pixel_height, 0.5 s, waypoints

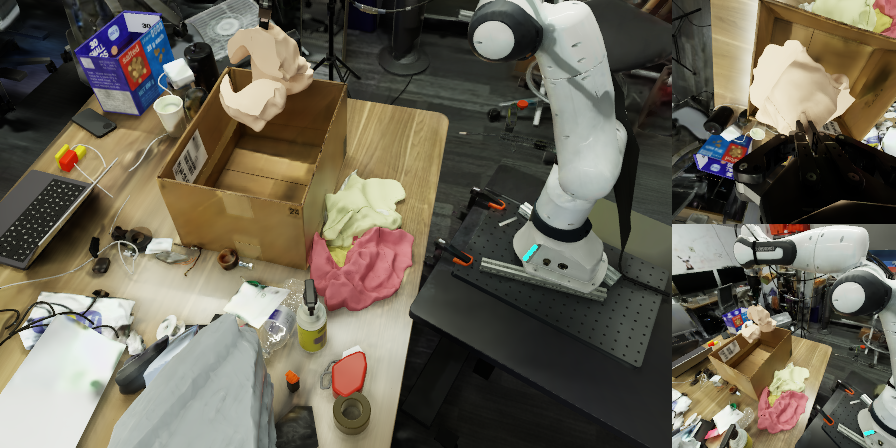R -164 637 1092, -20 98 6, 0 6 -100, 10. Camera 1141, 0 78 62, 100 0 0

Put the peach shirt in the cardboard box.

R260090308499497501490
